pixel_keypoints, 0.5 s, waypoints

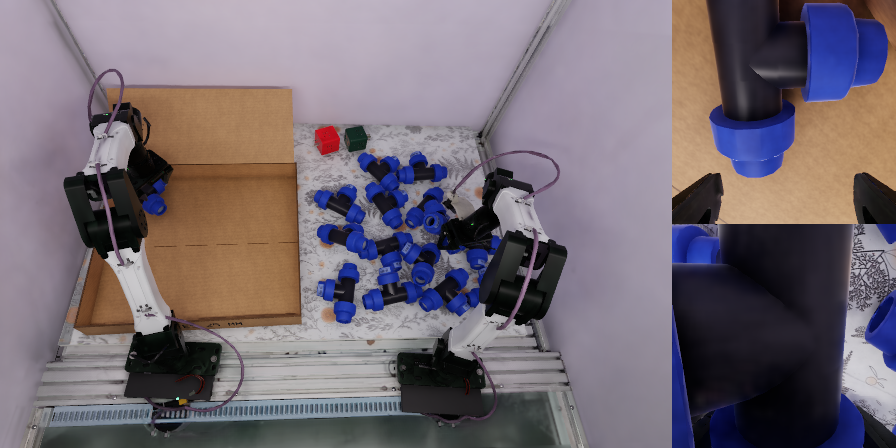R 289 49 1022, -33 43 84, 90 -13 42, 54. L -470 -92 1046, -9 45 89, 60 -69 41, 63. Camera 989, 7 -49 -87

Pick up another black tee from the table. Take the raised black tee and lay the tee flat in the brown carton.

R634468443584486447603492447 L324390454357401458340437479
